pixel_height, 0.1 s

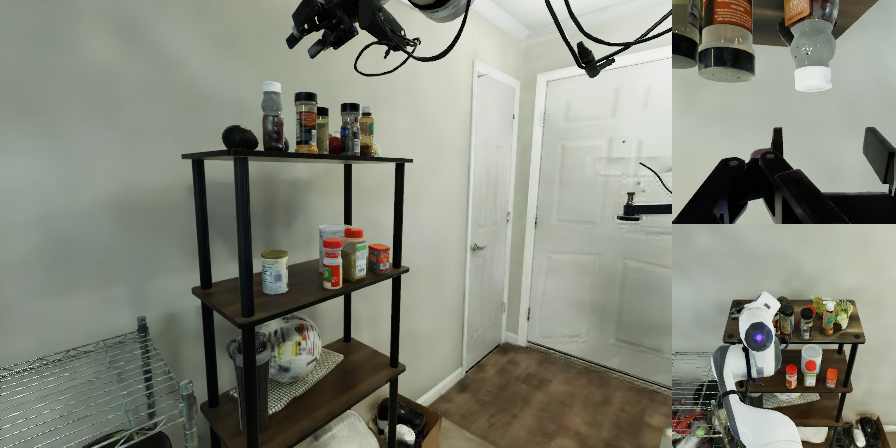R -69 -244 696, -74 43 52, -58 -1 -81, 60. Camera 308, 0 16 99, 100 0 0

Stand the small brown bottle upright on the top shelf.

R307041558500497498500
